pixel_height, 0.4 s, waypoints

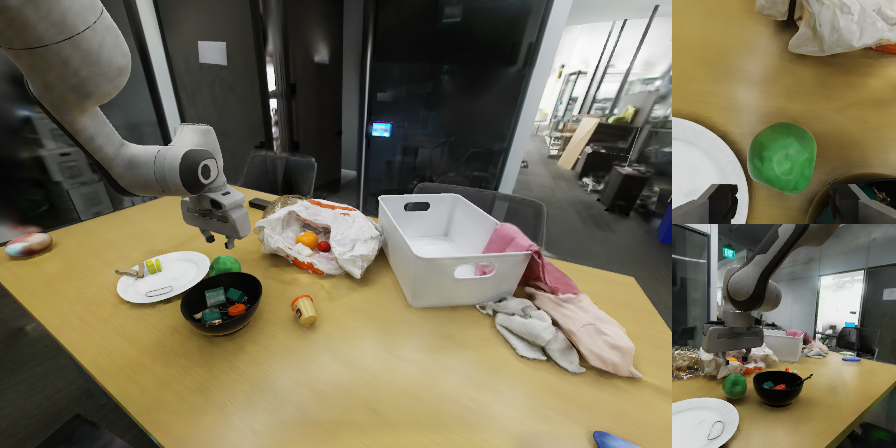R -301 349 597, 0 100 0, 90 0 -44, 56. Camera 477, 0 45 89, 100 0 0

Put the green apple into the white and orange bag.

R225261064500501500522
